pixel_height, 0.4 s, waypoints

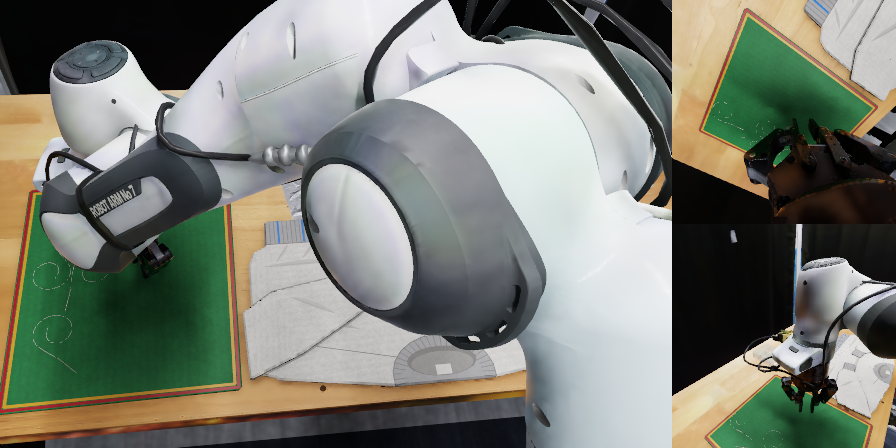R -196 777 479, -1 100 0, 64 0 -77, 22. Camera 856, 6 81 58, 100 -8 0

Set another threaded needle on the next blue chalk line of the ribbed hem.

R094273055500439500501
